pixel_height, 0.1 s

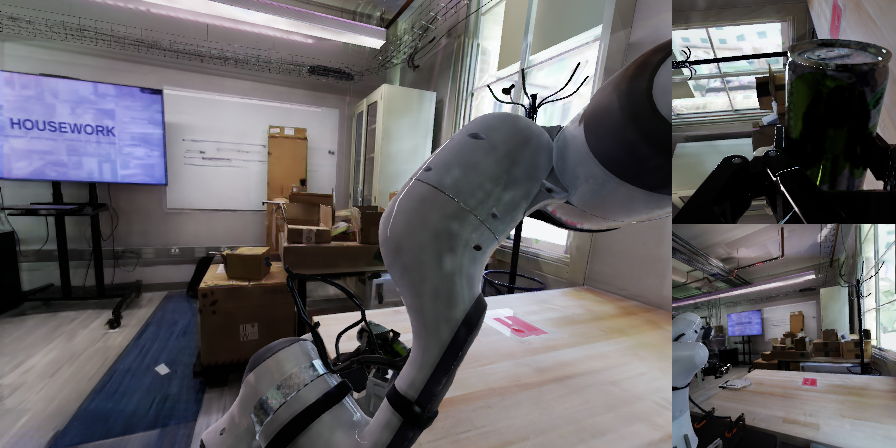R 122 312 487, 71 2 71, -5 100 3, 54. Camera 488, 1 15 99, 100 -4 0

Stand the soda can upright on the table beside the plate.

R406353186455508463460
